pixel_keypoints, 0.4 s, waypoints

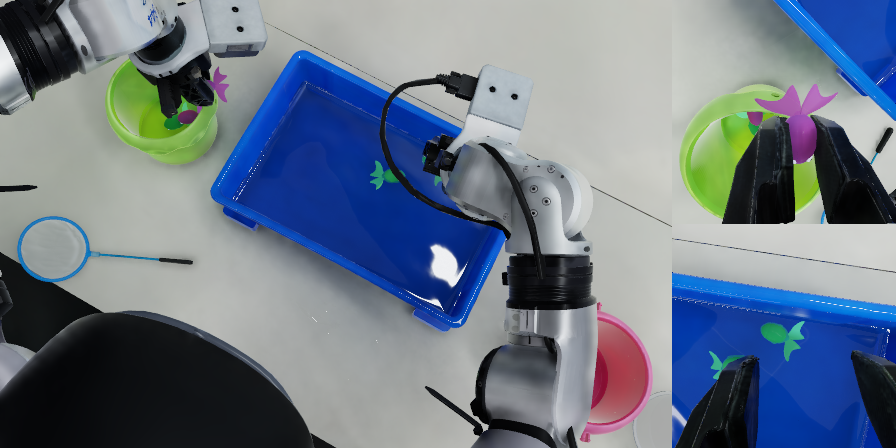R 128 -67 675, 5 -20 98, 95 31 1, 51. L -134 -135 665, 19 25 95, 23 93 -29, 15. Camera 744, 0 -24 -97

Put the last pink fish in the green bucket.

R614408543576364535641406532 L284199511347306512340269508
